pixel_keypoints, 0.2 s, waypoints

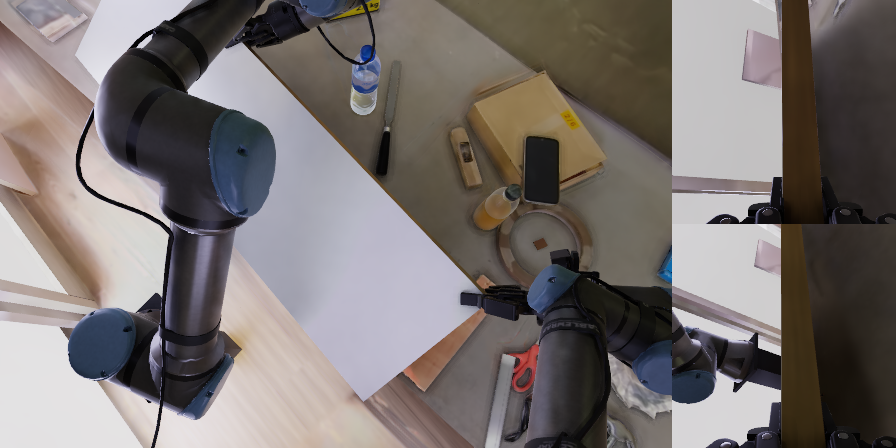R 241 133 797, -91 -3 41, 41 -12 91, 24. L -220 -386 935, -88 18 43, 42 -13 90, 24. Camera 981, 0 -29 -96

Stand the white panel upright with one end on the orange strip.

R719640484645631500646626473 L455212489411245479404242501
